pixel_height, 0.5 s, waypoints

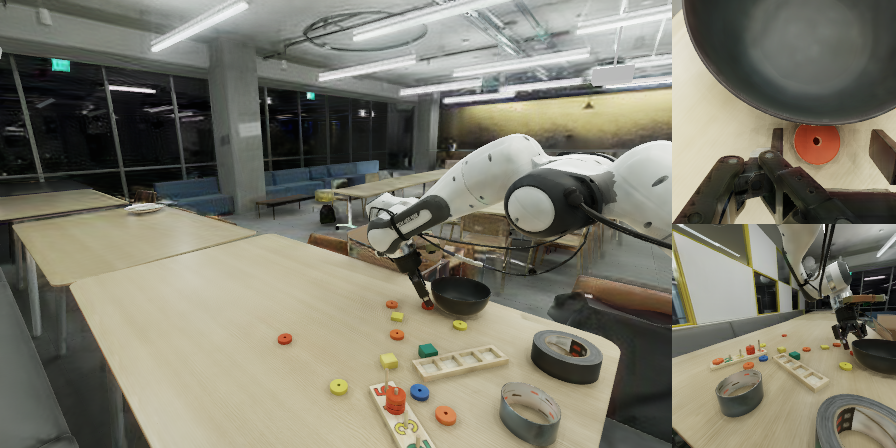R 268 469 895, 47 88 -6, -11 -1 -99, 63. Camera 500, 0 25 97, 100 2 0

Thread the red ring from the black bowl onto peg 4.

R427302019502500503499
